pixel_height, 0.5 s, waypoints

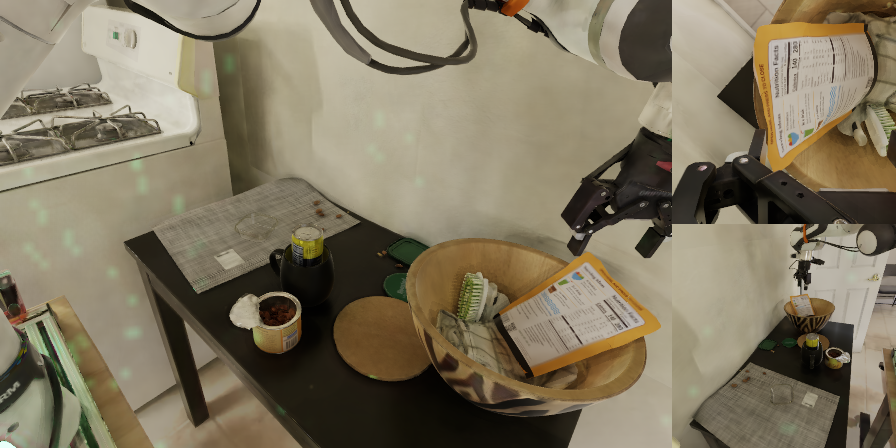R 367 277 383, 0 100 9, -100 0 0, 88. Camera 514, 2 54 84, 100 -4 0

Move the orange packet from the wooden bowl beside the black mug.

R608284189502494497500
